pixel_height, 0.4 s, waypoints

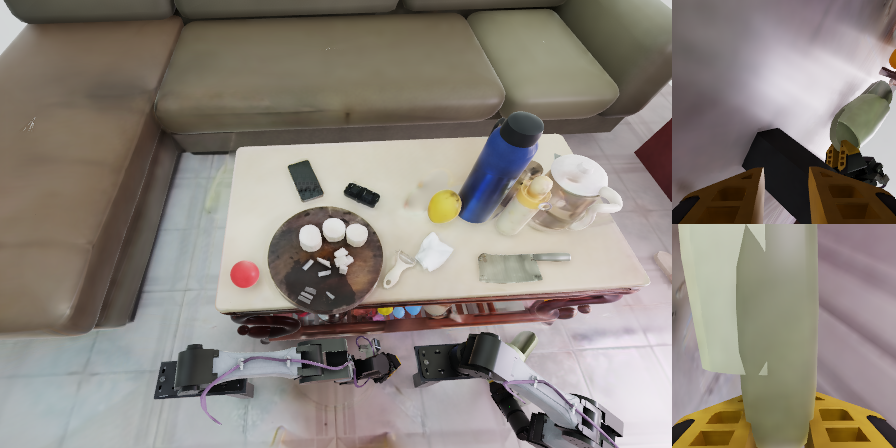R 555 1240 111, 3 66 75, 55 62 -57, 16. L 205 1219 167, 78 61 16, 49 -74 46, 19. Camera 1290, 0 85 53, 100 0 0

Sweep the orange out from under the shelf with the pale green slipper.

R489377058508502515484 L395366072500500500499
